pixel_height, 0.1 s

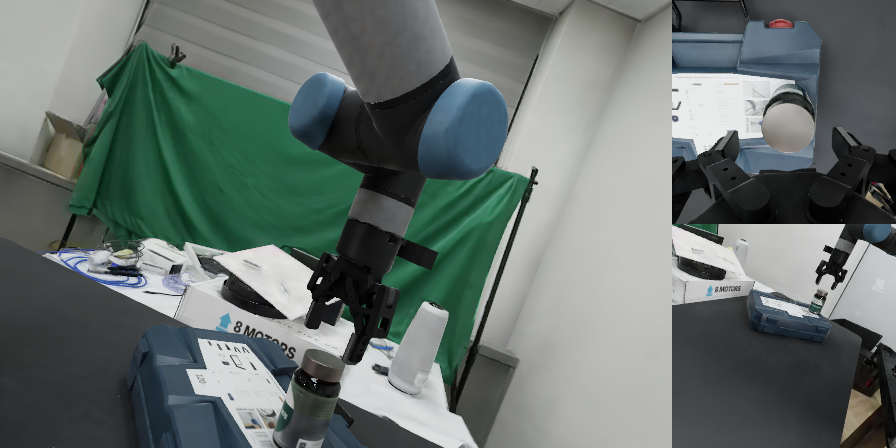R 52 154 495, -1 100 0, 59 1 -81, 85. Camera 385, 1 3 100, 93 -36 0

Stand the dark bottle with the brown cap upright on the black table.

R319378180500500499500
